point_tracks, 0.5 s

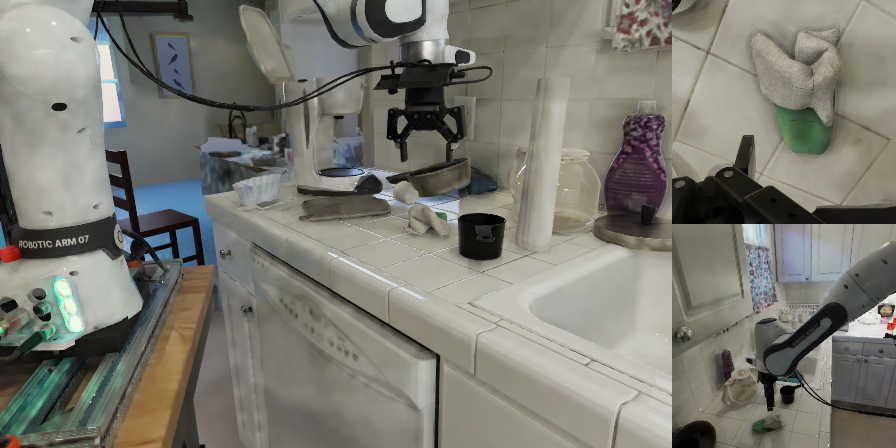R 175 -119 890, 9 94 32, -87 -8 49, 87. Camera 282, -4 -96 -28
0: (424.7, 98.5, 0.851)
1: (454.1, 163.0, 0.863)
2: (400.4, 162.0, 0.916)

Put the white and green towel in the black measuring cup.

0: (426.0, 99.8, 0.854)
1: (455.4, 164.1, 0.865)
2: (401.6, 163.2, 0.918)
